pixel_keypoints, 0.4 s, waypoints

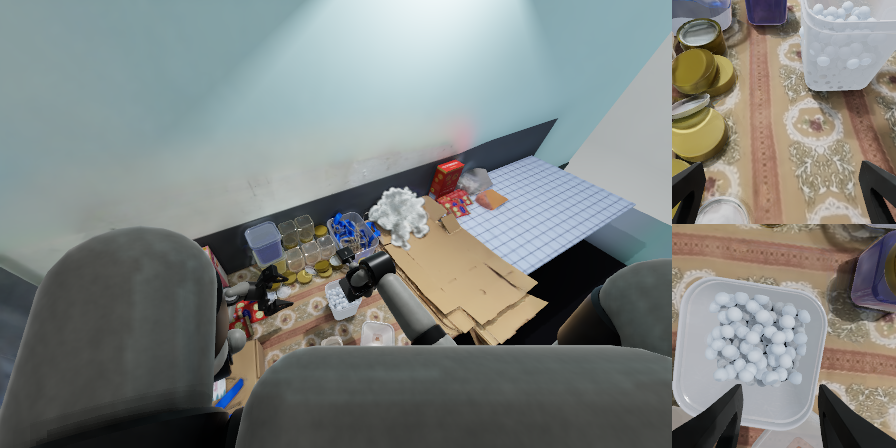R 52 200 730, -16 43 89, 88 -35 33, 43. L -160 222 781, 81 17 56, 31 68 -66, 89. Base. Camera 804, -1 -69 -72

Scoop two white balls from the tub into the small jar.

R508576534491594533510580533 L415600500455625496449578504 B500500500
